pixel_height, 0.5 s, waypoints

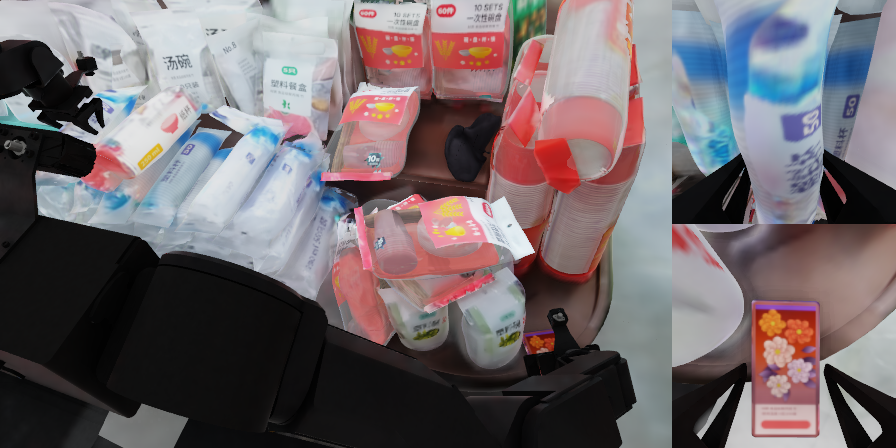R 269 937 357, -5 90 43, 99 0 10, 87. L -576 518 719, 2 100 6, 95 0 -32, 62. Camera 966, -13 77 63, 99 16 0

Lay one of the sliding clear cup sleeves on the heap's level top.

R554367029500500500470 L091134441501501500518
